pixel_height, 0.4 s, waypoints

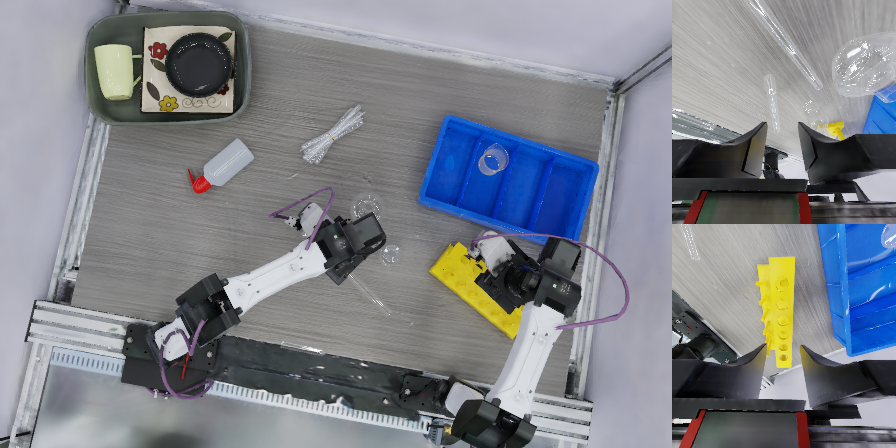R 346 1368 49, -27 94 23, 65 0 76, 53. L 42 1445 92, 5 100 4, 70 -6 71, 48. Camera 1526, 1 99 12, 100 -1 0

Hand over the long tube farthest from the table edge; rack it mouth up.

R505283158500500500501 L346268079496500506499
